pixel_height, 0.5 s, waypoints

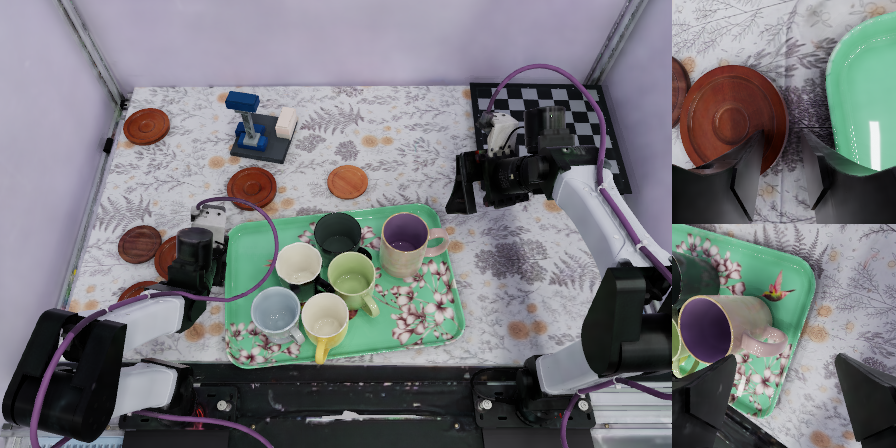R 220 787 510, -51 75 43, 85 35 40, 89. L -288 925 465, -12 62 78, 97 24 -4, 32. Camera 948, -2 86 51, 100 3 0

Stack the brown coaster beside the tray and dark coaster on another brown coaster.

R469201161 L207266012495502499483
